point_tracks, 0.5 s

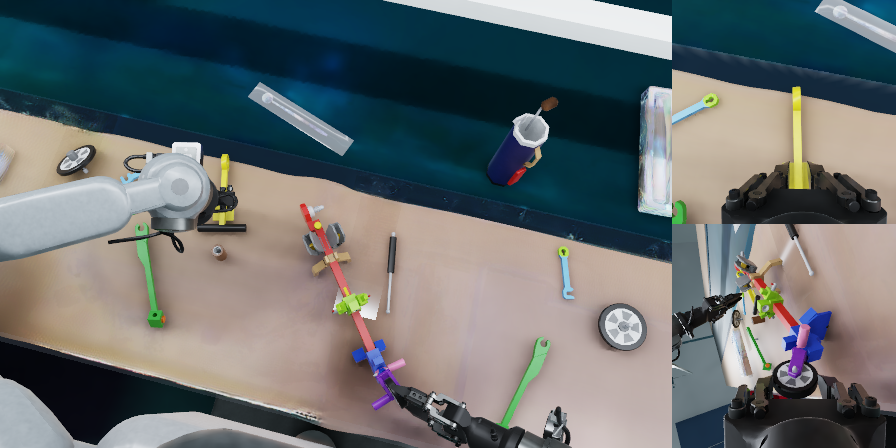R 102 272 918, -82 -28 50, 25 60 76, 51. L -215 -46 1069, 0 -2 100, 100 1 0, 21. Camera 1060, 0 -29 -96
0: (471.2, 430.4, 0.858)
1: (396.5, 386.8, 0.891)
2: (404.1, 403.9, 0.945)
10: (204.7, 197.8, 0.949)
11: (230.4, 199.2, 1.069)
12: (208.3, 199.1, 1.069)

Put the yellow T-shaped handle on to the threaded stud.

0: (470.8, 430.9, 0.858)
1: (395.5, 384.8, 0.887)
2: (404.9, 405.6, 0.952)
10: (206.3, 197.0, 0.965)
11: (232.1, 198.0, 1.085)
12: (210.5, 197.9, 1.085)
